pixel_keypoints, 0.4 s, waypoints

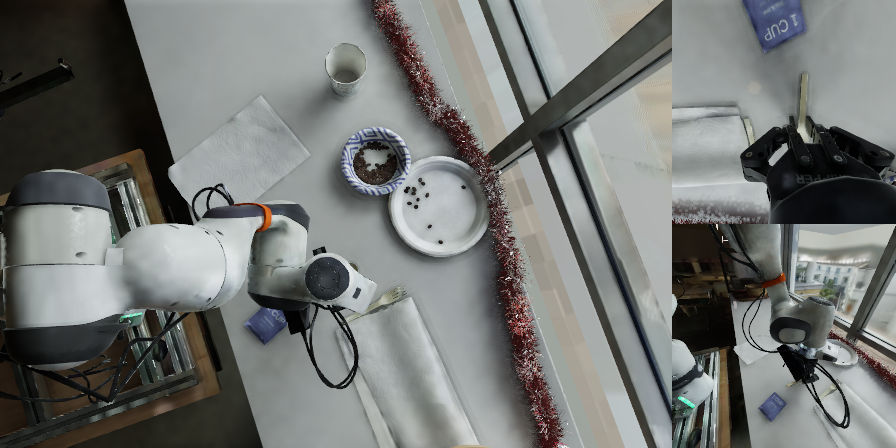R -13 120 1232, 1 10 99, -34 -94 10, 25. Camera 1255, 0 -10 -99

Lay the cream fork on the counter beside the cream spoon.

R504593466509610469500576470
